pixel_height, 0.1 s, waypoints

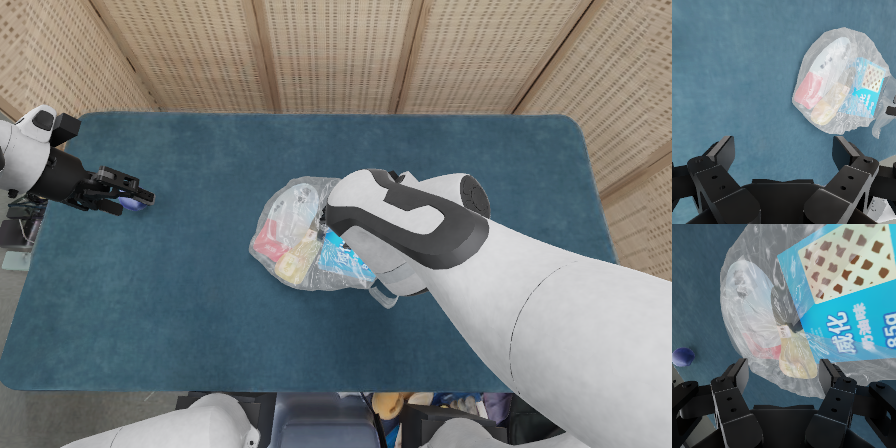R 10 707 259, -53 83 17, 66 53 -54, 63. L -353 614 274, 50 86 1, 86 -50 1, 85. Camera 861, 1 93 36, 100 -1 0

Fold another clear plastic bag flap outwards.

R330225134513484501522 L134205247499501500500
